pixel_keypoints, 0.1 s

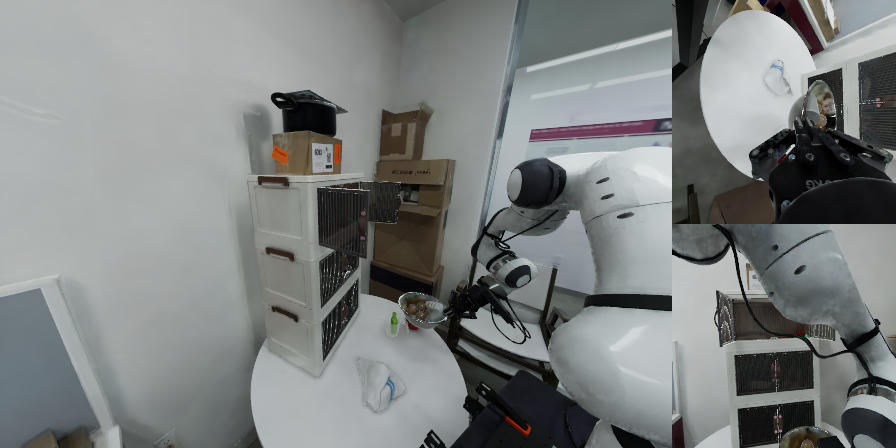R 445 362 780, -75 63 21, -61 -78 14, 9. Camera 831, -2 -96 -26

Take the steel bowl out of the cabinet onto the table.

R639622516614649515611644513
